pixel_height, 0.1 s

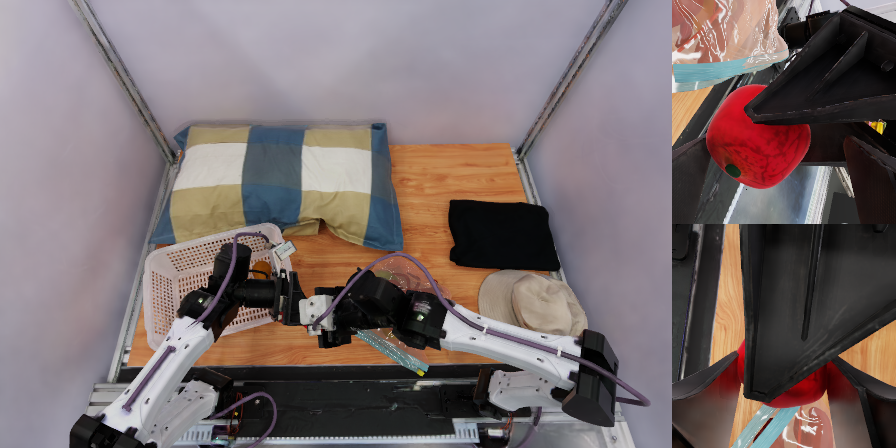R -40 778 227, -84 54 8, -8 -27 96, 58. L -51 775 234, 95 32 5, 31 -87 -39, 91. Camera 985, -1 87 50, 100 1 0

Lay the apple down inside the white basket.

R319318207500500500496 L317313195499495503500
